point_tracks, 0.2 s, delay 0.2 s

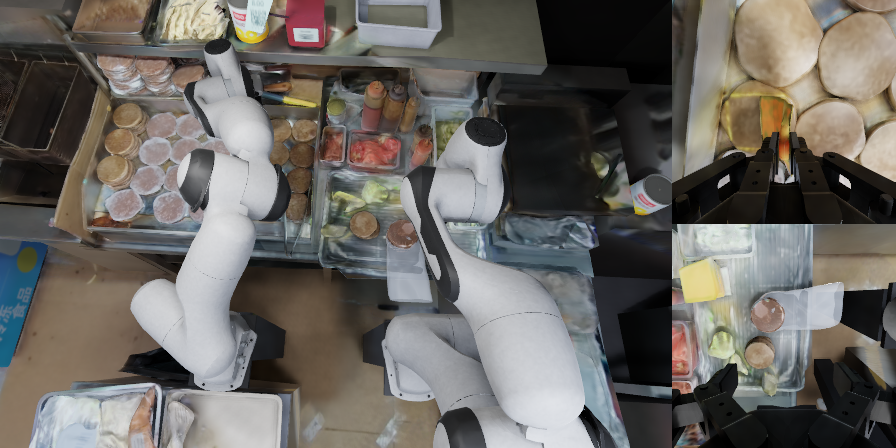R 243 -48 928, -3 33 94, -5 94 -33, 85. L -309 -345 1256, -1 34 94, 18 92 -34, 9. Camera 1313, 2 -33 -94
0: (447.2, 184.3, 0.815)
1: (431.6, 186.1, 0.945)
2: (433.2, 224.7, 0.910)
10: (236.8, 99.3, 1.143)
11: (245.6, 126.2, 1.251)
12: (244.8, 119.0, 1.261)

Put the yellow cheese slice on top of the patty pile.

10: (237.4, 94.3, 1.116)
11: (246.3, 121.1, 1.225)
12: (245.7, 116.1, 1.232)
